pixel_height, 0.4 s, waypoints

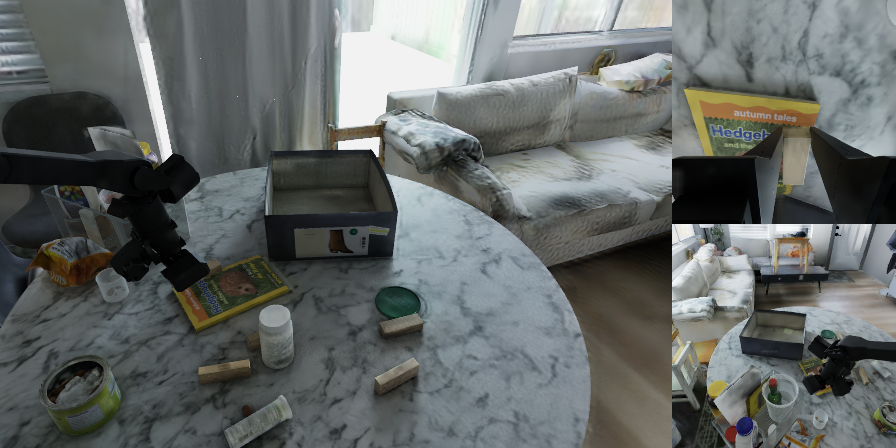R -273 526 590, 14 98 14, -68 -1 73, 20. Camera 565, 1 56 83, 100 -2 0

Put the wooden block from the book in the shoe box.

R193249090526544503480
